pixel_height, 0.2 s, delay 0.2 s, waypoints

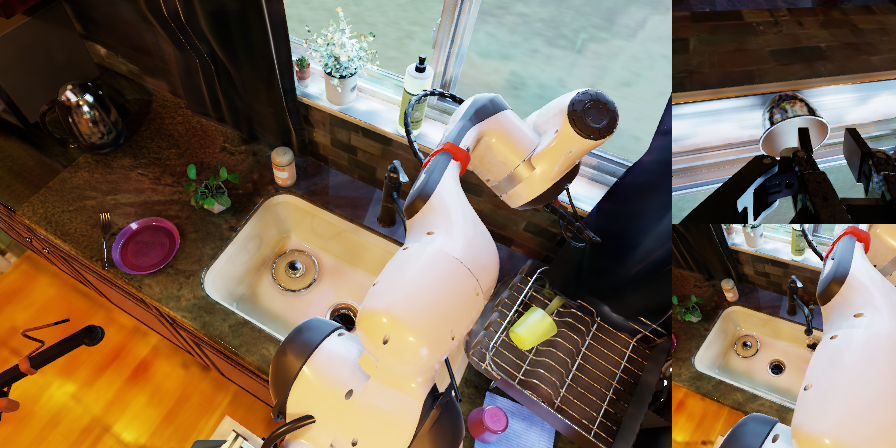R 345 671 601, 5 84 54, -87 -23 44, 30. Camera 1074, 0 84 55, 100 0 0

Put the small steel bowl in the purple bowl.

R533152380500506501499
